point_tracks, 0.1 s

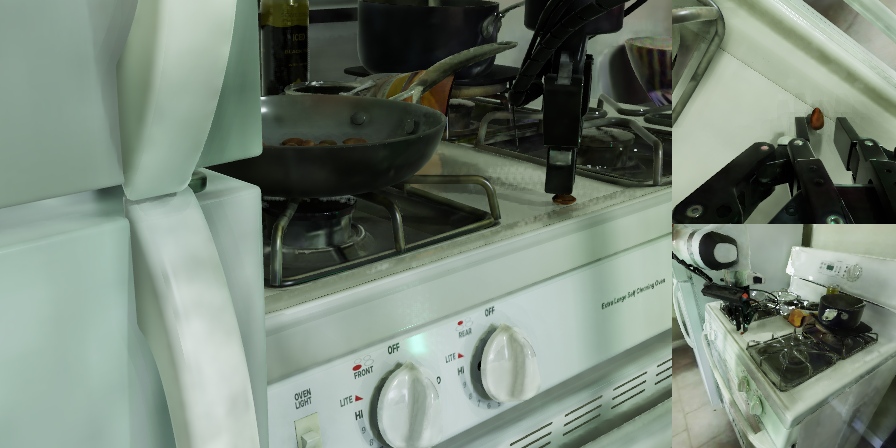R 182 -41 729, -1 95 30, -30 29 -91, 27. Camera 209, 0 -95 -30
0: (573.5, 22.8, 0.692)
1: (562.6, 167.3, 0.750)
2: (558.5, 180.8, 0.707)

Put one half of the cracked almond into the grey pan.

0: (578.8, 36.5, 0.693)
1: (567.8, 179.4, 0.752)
2: (563.5, 194.1, 0.708)
